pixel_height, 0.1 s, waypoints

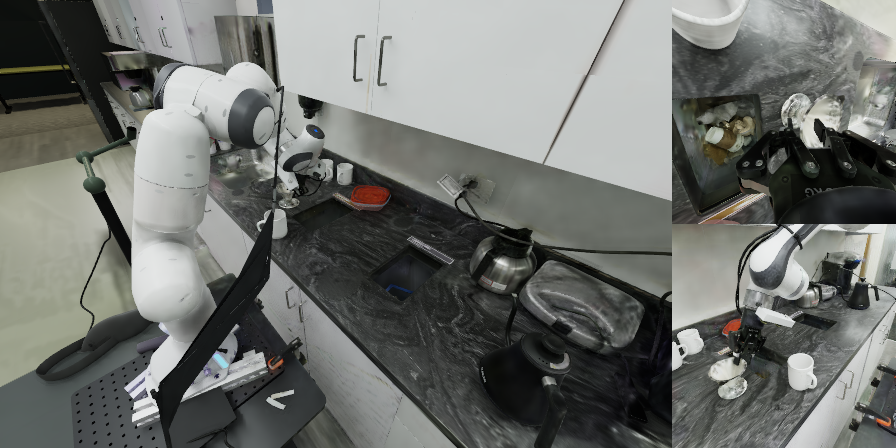R -184 576 1002, -36 86 36, -57 -51 65, 40. Camera 661, 0 60 80, 100 -1 0

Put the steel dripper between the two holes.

R293193074500501496499
